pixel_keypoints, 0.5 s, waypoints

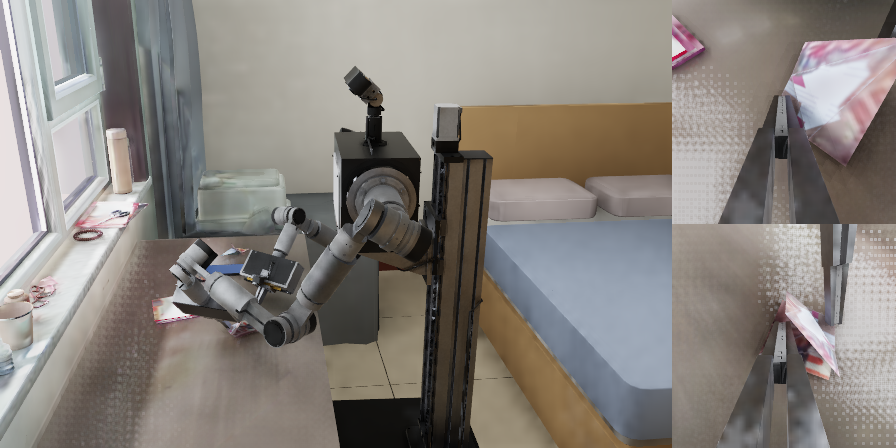R -227 245 1689, -38 87 -32, -85 -19 50, 0. L -291 268 1696, 20 50 84, 95 11 -29, 0. Base. Camera 850, 0 -94 -34

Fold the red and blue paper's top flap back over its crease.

R422572502410635500403632499 L376625499395652499389651499 B500500500
